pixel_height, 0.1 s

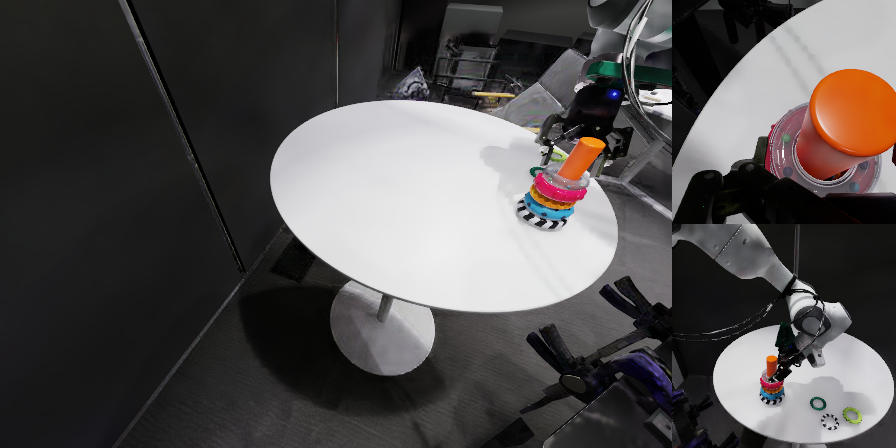R 486 324 462, -28 74 -61, -91 -1 41, 88. Camera 447, 1 73 69, 100 -1 0

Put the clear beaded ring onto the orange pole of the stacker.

R586142177499500499500
